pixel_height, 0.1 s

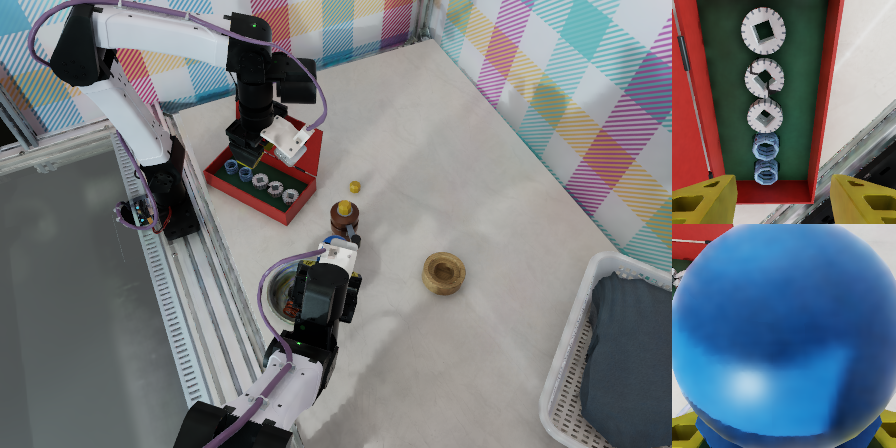R -12 766 414, 8 51 86, 97 15 -18, 50. L -145 728 647, -8 100 0, -50 -3 -87, 44. Camera 865, 0 83 56, 100 0 0

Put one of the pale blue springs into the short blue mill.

R329271099500500500488 L262151138500503490501
